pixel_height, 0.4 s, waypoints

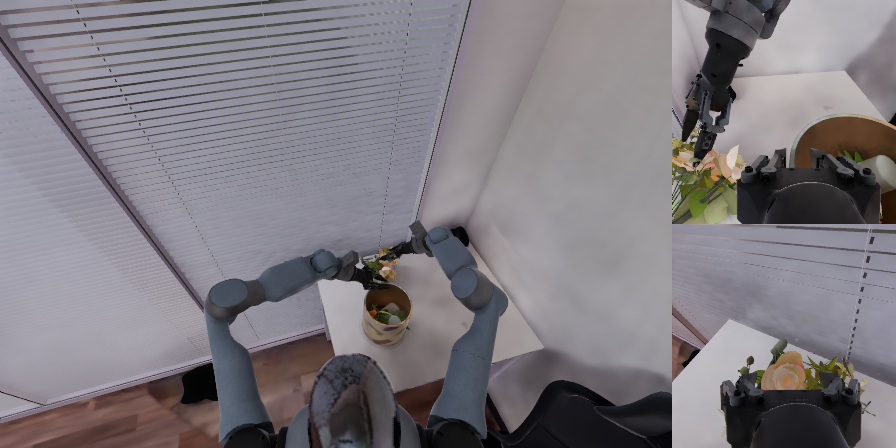R 190 1098 807, -58 75 32, 67 21 71, 82. L 168 1047 627, 79 61 8, 10 0 -99, 31. Camera 1240, -2 74 67, 100 3 0

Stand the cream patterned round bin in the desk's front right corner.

R396254225509493501461 L365284240500485499501
